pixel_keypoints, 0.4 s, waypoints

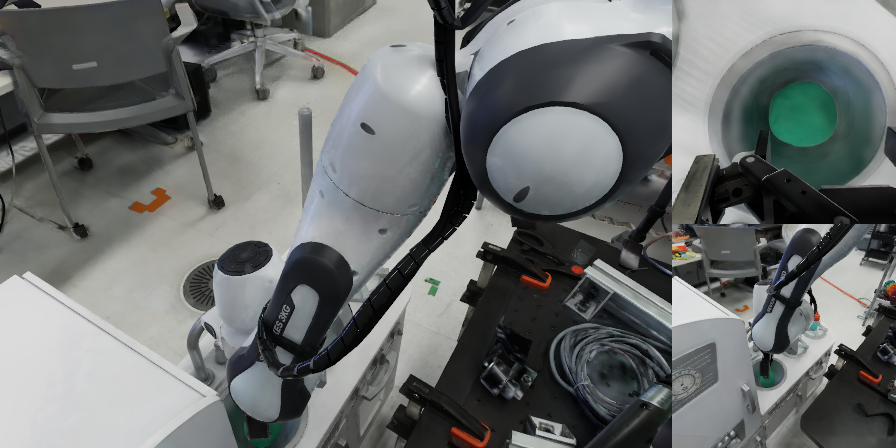R -120 306 801, -2 78 62, 6 62 -78, 84. Camera 808, 0 -73 -68

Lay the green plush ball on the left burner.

R418712515425734512422816520
